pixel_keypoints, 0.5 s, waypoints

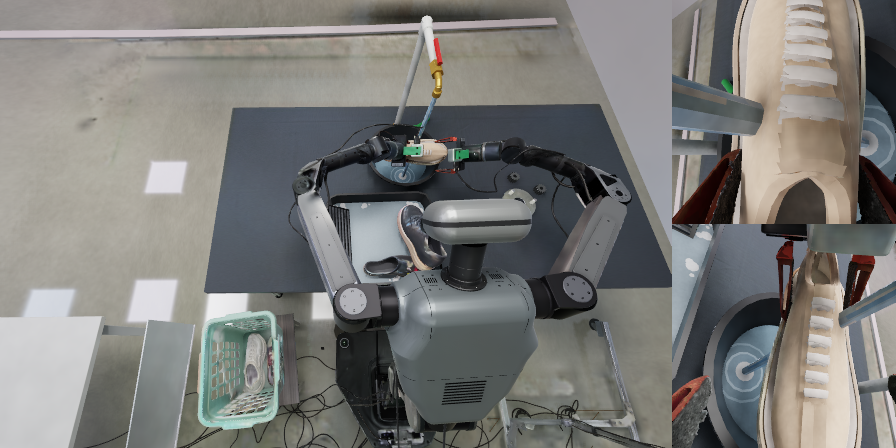R 371 -242 1076, -79 -6 61, -8 -97 -21, 90. L 265 -272 1138, 58 -16 80, -1 98 20, 54. Camera 1166, 0 -36 -93

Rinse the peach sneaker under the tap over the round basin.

R642391509605418509608366509 L556391499570399496570385503
